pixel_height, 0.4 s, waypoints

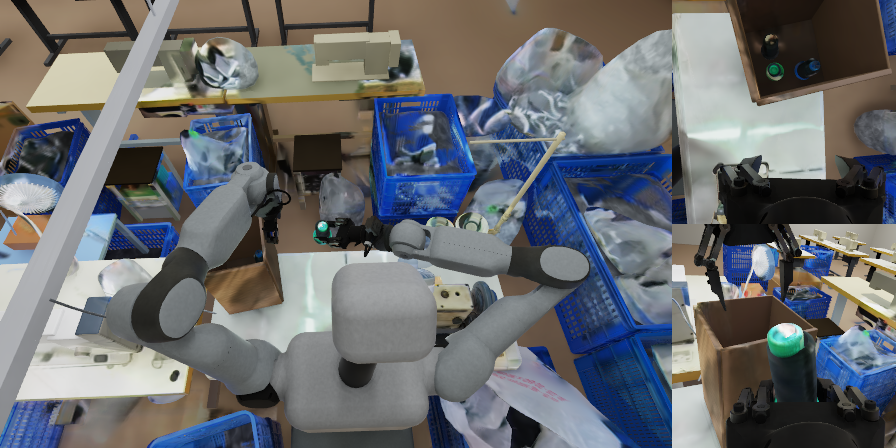R -78 961 579, -82 46 36, 32 -15 93, 46. L -202 920 560, 0 99 15, 2 -15 99, 85. Camera 1421, -2 85 53, 100 3 0

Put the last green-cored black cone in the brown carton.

R305234462500497500455 L284230505501499500505
